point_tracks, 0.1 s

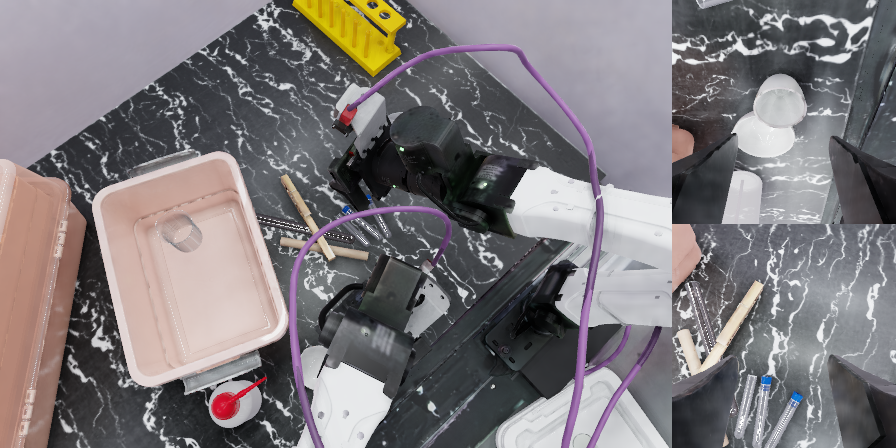R 16 -89 704, -72 -30 63, 55 -79 26, 67. L 28 184 668, 12 19 97, 66 72 -22, 70. Camera 776, 1 -30 -95
0: (412.0, 184.3, 0.628)
1: (330.8, 187.5, 0.692)
2: (362.3, 143.4, 0.715)
10: (348.4, 360.0, 0.551)
11: (377.2, 377.0, 0.658)
12: (335.1, 328.0, 0.678)

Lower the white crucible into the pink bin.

10: (346.8, 359.2, 0.554)
11: (375.6, 376.6, 0.661)
12: (334.1, 328.4, 0.681)
